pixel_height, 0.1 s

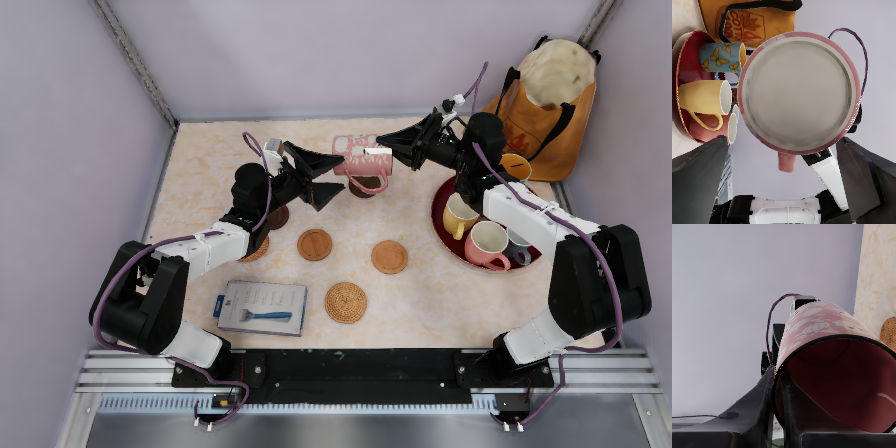R 74 554 500, -84 1 54, 1 100 -1, 6. L -21 613 466, 78 2 63, 1 -100 2, 87. Camera 855, -3 87 49, 100 4 0

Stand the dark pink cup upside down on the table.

R382141301500496501494 L341164249502498498500
